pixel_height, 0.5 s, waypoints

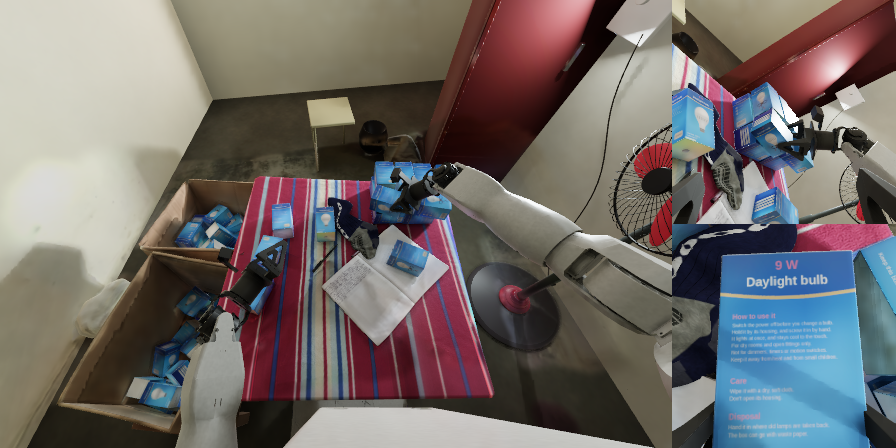R 211 712 556, -52 82 23, 41 0 91, 66. L -147 581 300, 48 4 88, 46 -86 -21, 89. Base. Head 0 57. Camera 830, 0 84 54, 100 0 0

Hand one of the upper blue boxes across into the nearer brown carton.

R395199142500500500496 L278250249500500500499 B500500500 E500501
